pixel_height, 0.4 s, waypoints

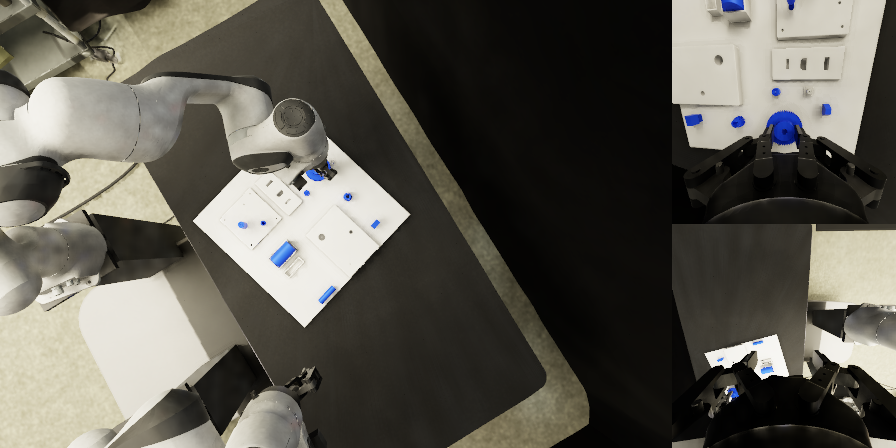R -91 862 -251, 1 100 2, -85 1 -53, 85. L -44 1115 196, 8 99 -8, -73 11 68, 31. Camera 1176, 0 100 5, 100 0 0

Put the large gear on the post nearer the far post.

L318166056498500500469
